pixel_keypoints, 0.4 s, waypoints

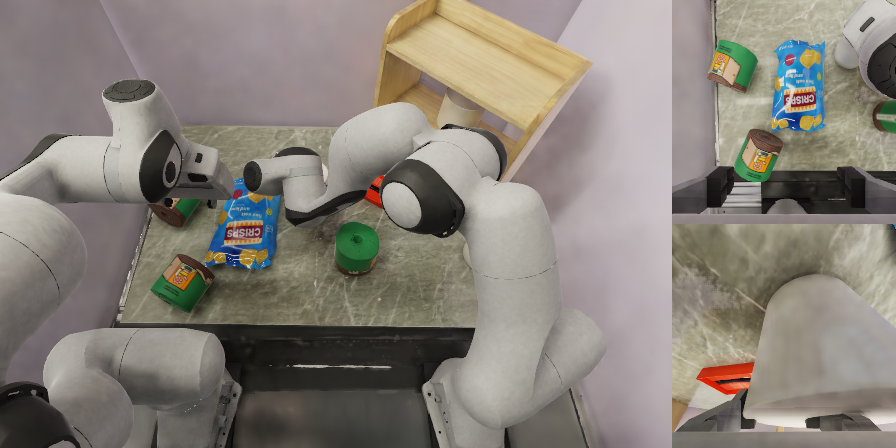R -54 -126 1070, 48 -6 87, -71 -62 34, 32. L -305 -45 758, -4 52 86, 100 3 3, 78. Camera 952, 3 -51 -86

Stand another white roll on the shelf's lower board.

R458425474488435477477422475
